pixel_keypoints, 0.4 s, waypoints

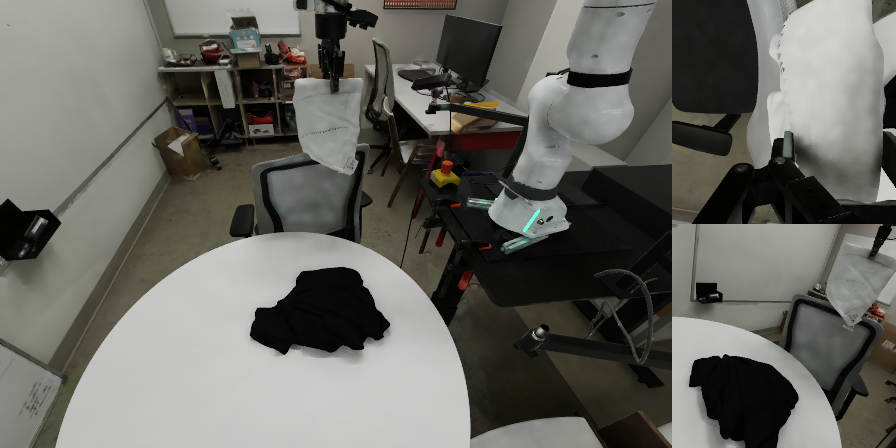R -16 -373 773, -1 77 63, 37 59 -72, 60. Camera 694, 1 -76 -65

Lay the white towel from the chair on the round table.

R490217444489298430493302461
